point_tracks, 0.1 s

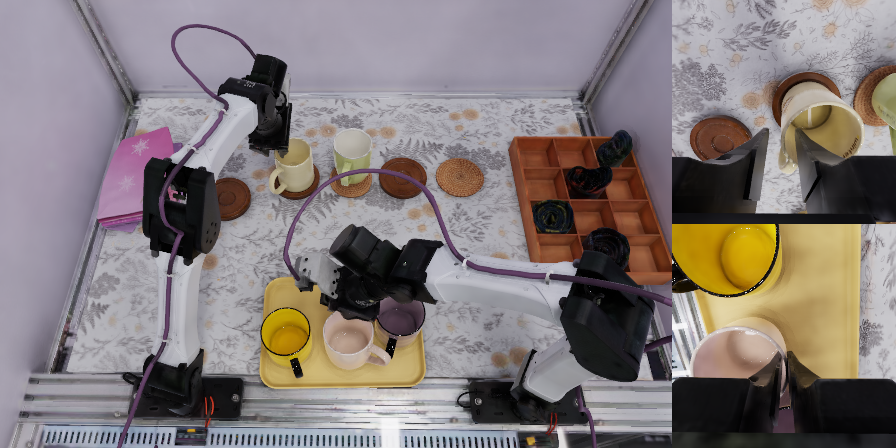R 18 160 913, -53 39 75, 11 -85 52, 6. L -132 -160 1087, 7 7 100, 99 8 -7, 29. Camera 954, -2 -51 -86
0: (386.3, 293.1, 0.823)
1: (345.3, 319.1, 0.906)
2: (346.8, 305.4, 0.920)
10: (262.9, 136.4, 0.967)
11: (286.0, 150.5, 1.085)
12: (263.6, 148.8, 1.089)

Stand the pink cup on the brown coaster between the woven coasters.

0: (389.0, 266.1, 0.759)
1: (342.4, 292.4, 0.843)
2: (343.9, 281.5, 0.854)
10: (259.7, 120.9, 0.930)
11: (284.0, 137.4, 1.047)
12: (260.7, 135.7, 1.051)
